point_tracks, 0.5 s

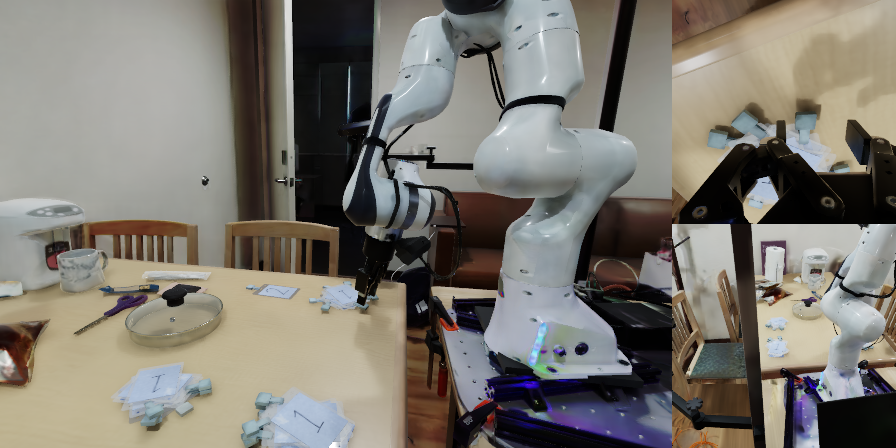R 77 182 854, -19 93 32, -51 18 -84, 57. Camera 417, 1 -97 -23
0: (378.0, 253.6, 0.815)
1: (373.2, 291.2, 0.886)
2: (359.9, 302.3, 0.821)

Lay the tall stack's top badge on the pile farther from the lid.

0: (358.8, 253.1, 0.713)
1: (358.1, 293.2, 0.797)
2: (339.9, 314.1, 0.701)
